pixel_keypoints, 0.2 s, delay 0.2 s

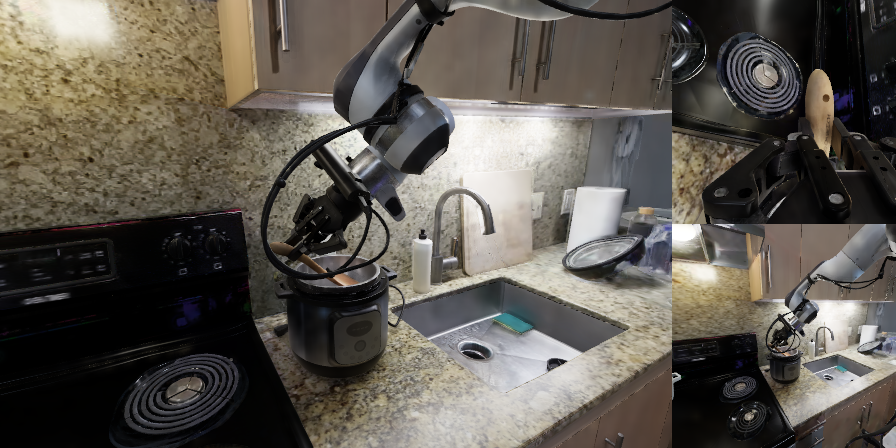R -79 46 578, -73 67 13, -49 -65 58, 23. Camera 490, -2 -97 -24

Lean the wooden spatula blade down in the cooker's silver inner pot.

R512489562464551557460540534
